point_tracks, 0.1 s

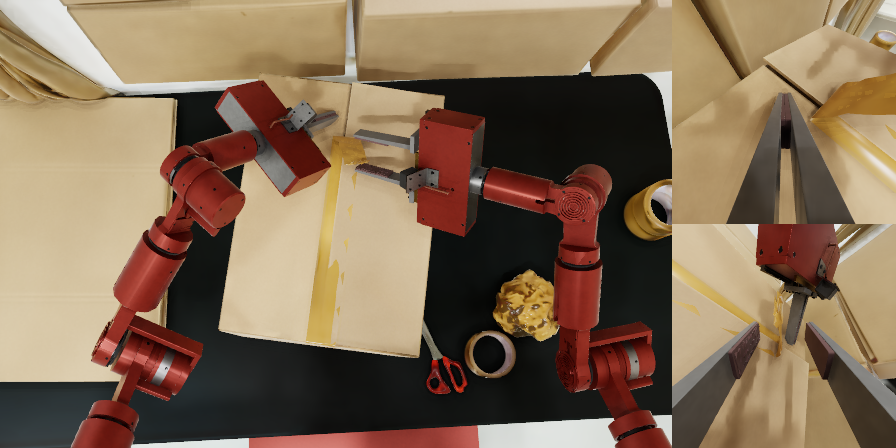R 42 -104 944, -85 -26 46, -5 -83 -56, 48. L -11 -163 1007, 58 -31 75, 61 78 -15, 0. Camera 1221, 0 -20 -98
0: (441.3, 171.1, 0.889)
1: (365.7, 172.5, 0.963)
2: (364.7, 131.3, 0.925)
10: (278.6, 135.2, 0.917)
11: (332.6, 124.0, 1.006)
12: (324.8, 114.2, 1.009)

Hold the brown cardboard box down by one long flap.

0: (436.0, 169.5, 0.893)
1: (361.3, 170.9, 0.967)
2: (359.9, 130.0, 0.929)
10: (279.6, 136.3, 0.922)
11: (332.9, 124.9, 1.011)
12: (325.0, 115.3, 1.014)
